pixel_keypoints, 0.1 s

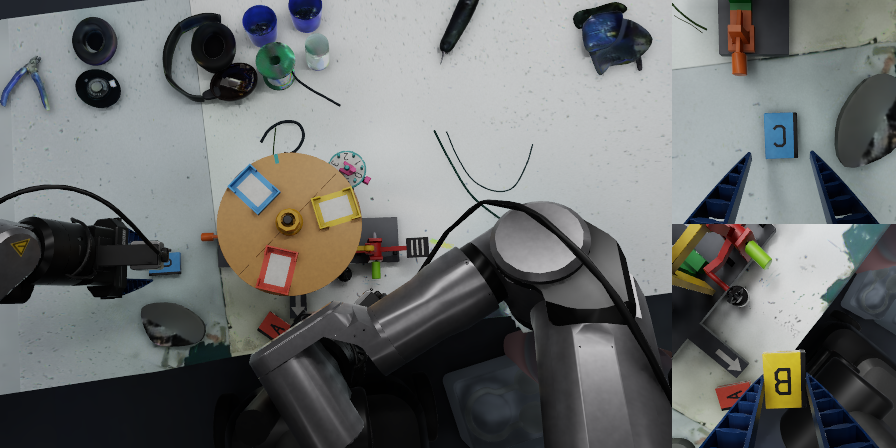R -5 186 746, 10 5 99, 73 68 -11, 39. L -329 67 807, 33 13 94, 6 99 -16, 57. Camera 859, 0 -17 -99

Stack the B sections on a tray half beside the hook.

R487697498486656498508687499 L254551500310589500311527499
